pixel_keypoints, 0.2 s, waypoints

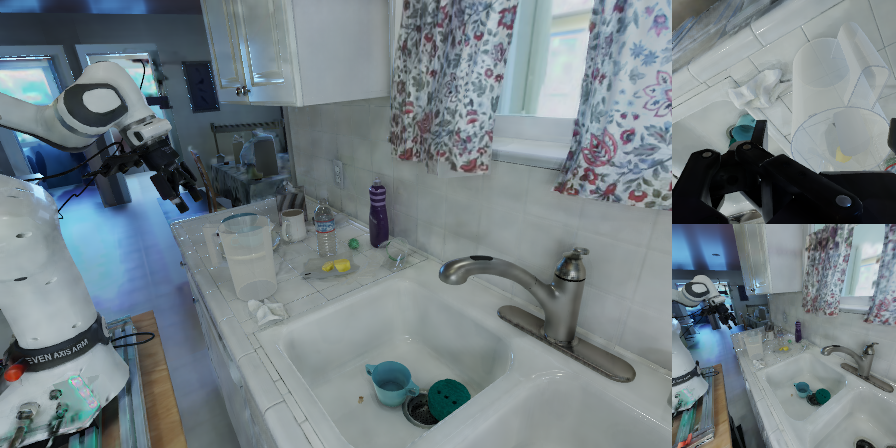R -350 -43 861, 44 84 31, 0 -35 94, 88. Camera 537, -8 -92 -38

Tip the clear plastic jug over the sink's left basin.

R330406527350480521369459525
